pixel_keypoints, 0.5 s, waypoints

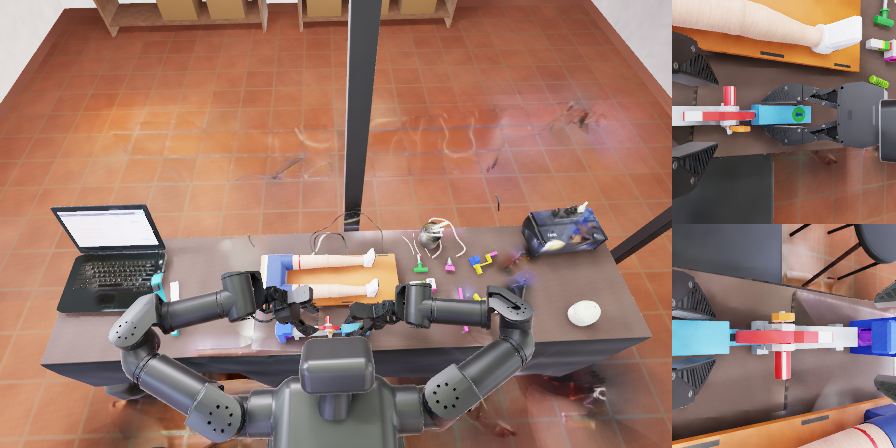R 48 379 1311, -53 48 69, -6 -84 54, 38. L -72 324 1216, 51 44 74, 6 84 -54, 55. Camera 1339, 0 -54 -84

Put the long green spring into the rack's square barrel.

R541629448521662447519629455 L458630500479662498479626502
